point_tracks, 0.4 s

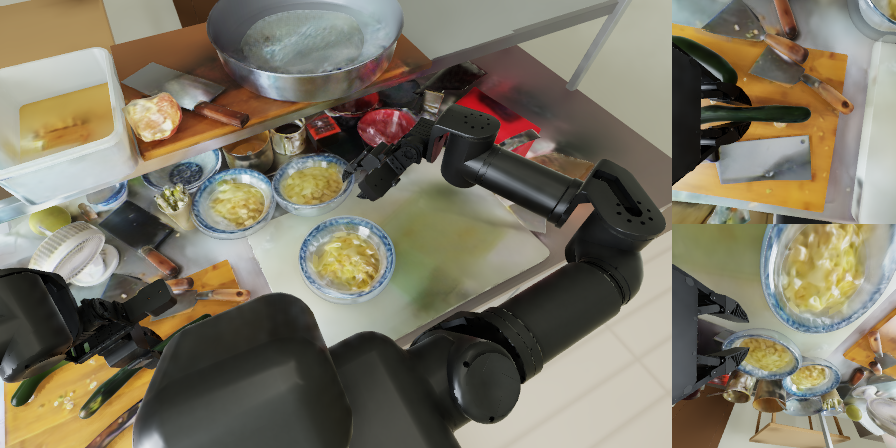R 45 -94 891, -48 28 83, -68 -71 -16, 44. L -365 261 756, 11 47 88, 58 68 -44, 26. Camera 819, 0 -55 -83
0: (383.9, 164.8, 0.792)
1: (363.6, 194.9, 0.896)
2: (345.7, 175.6, 0.886)
10: (122.1, 339.5, 0.651)
11: (162.6, 360.4, 0.746)
12: (154.4, 341.6, 0.767)

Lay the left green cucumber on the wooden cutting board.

0: (383.9, 164.6, 0.791)
1: (363.5, 194.7, 0.896)
2: (345.7, 175.5, 0.886)
10: (123.9, 341.7, 0.660)
11: (161.0, 356.8, 0.760)
12: (157.5, 348.7, 0.769)
